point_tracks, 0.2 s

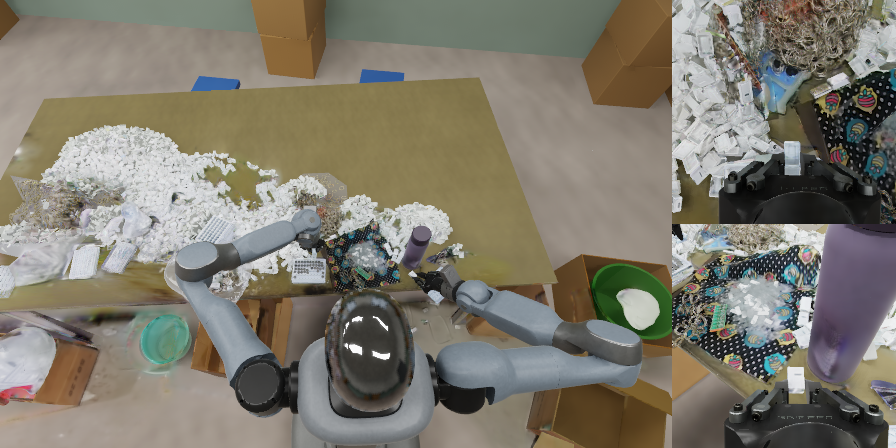R 298 197 1338, -40 -7 92, 78 -55 30, 18. L -85 107 1394, 3 37 93, 100 4 -5, 17. Camera 1325, -2 -50 -86
0: (435.8, 283.3, 1.229)
1: (411.3, 279.2, 1.333)
2: (418.5, 273.2, 1.344)
10: (311.4, 241.5, 1.282)
11: (319.1, 251.5, 1.393)
12: (309.7, 251.1, 1.395)

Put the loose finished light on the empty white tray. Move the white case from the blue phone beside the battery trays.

0: (444.0, 281.3, 1.231)
1: (419.3, 277.0, 1.336)
2: (425.0, 272.0, 1.345)
10: (310.7, 243.2, 1.279)
11: (318.2, 253.5, 1.389)
12: (310.4, 252.4, 1.392)
